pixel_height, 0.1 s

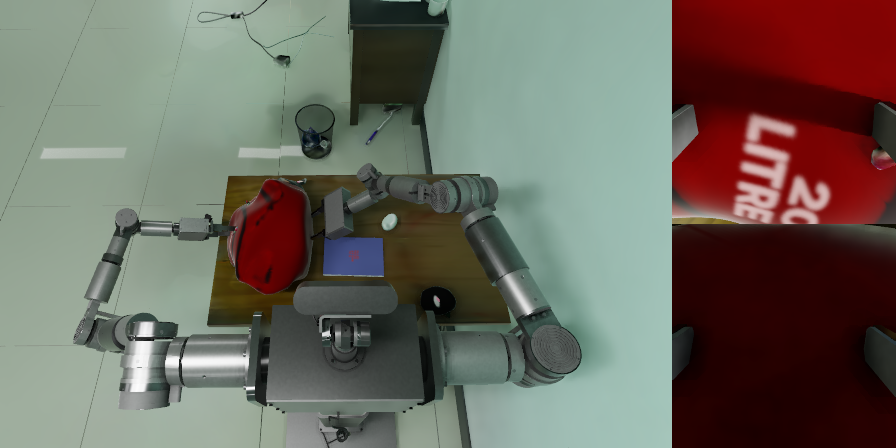R -81 1236 662, -73 68 -4, 5 0 -100, 80. L -357 1206 626, 92 37 15, 40 -89 -24, 80. Camera 1344, 0 88 48, 100 0 0

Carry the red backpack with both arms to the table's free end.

R312227106500499501501 L229233135502502499500
